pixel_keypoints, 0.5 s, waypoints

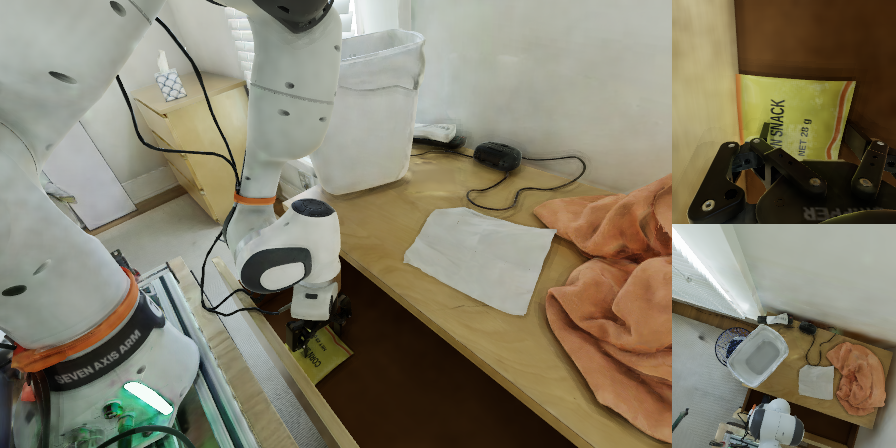R -32 260 713, 1 84 54, 79 -34 51, 87. Camera 423, -15 -78 -61

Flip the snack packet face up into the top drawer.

R476619476458697476494667469
